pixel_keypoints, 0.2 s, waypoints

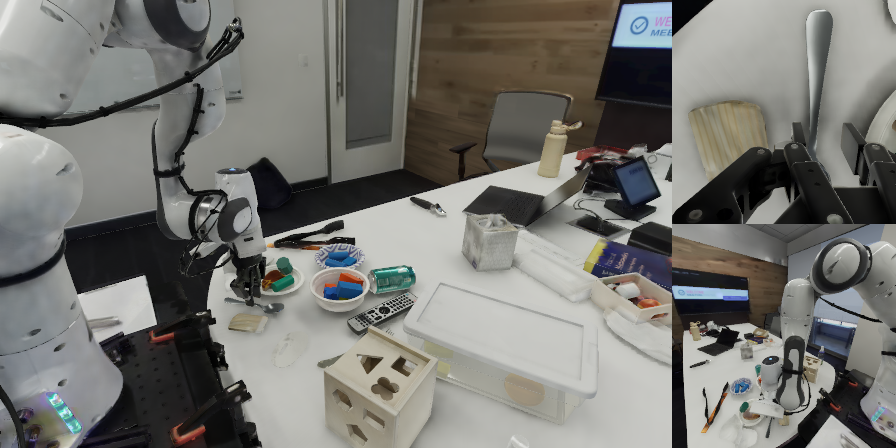R -214 190 1010, 2 89 46, 33 -44 84, 33. Camera 646, -1 -89 -45

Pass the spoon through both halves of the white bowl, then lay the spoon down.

R414557509413626506425605512
